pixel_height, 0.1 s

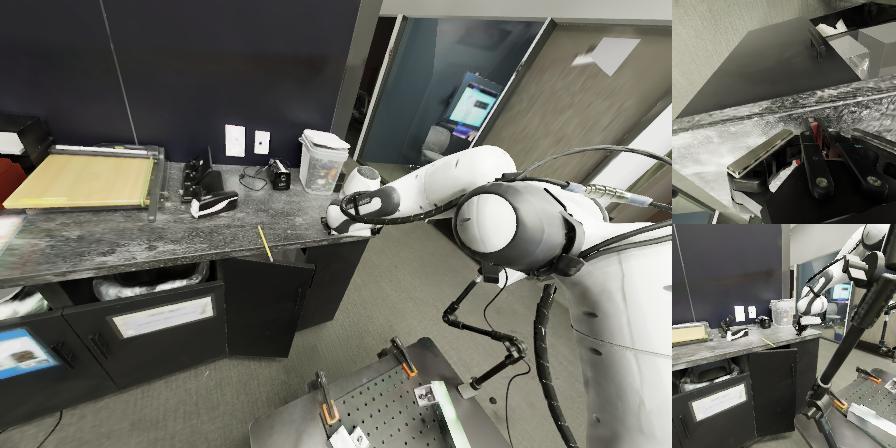R 125 548 718, -8 94 34, -97 0 -23, 12. Camera 565, 15 57 81, 97 -25 0

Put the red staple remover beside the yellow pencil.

R331231019500500500488
